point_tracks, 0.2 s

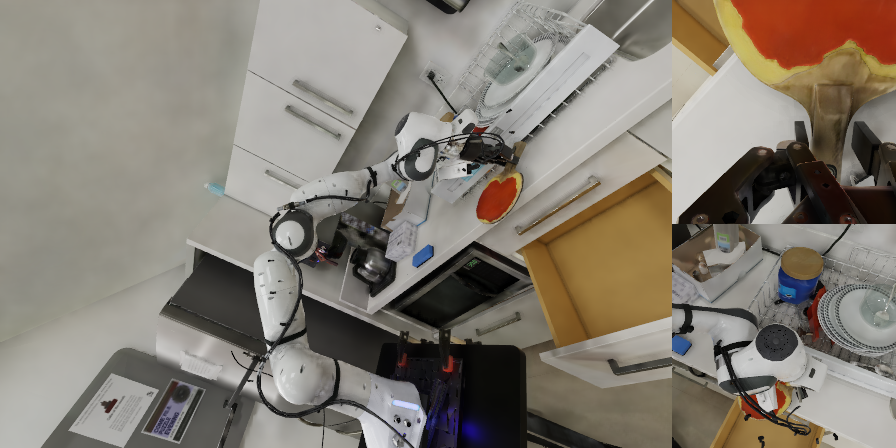R 505 -183 789, 95 26 15, -14 -7 99, 39. Camera 542, -89 -43 -15
0: (472.7, 149.0, 0.771)
1: (516.7, 159.7, 0.760)
2: (501.2, 163.0, 0.818)

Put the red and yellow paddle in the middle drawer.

0: (472.9, 149.3, 0.771)
1: (511.3, 161.6, 0.779)
2: (506.0, 162.7, 0.799)
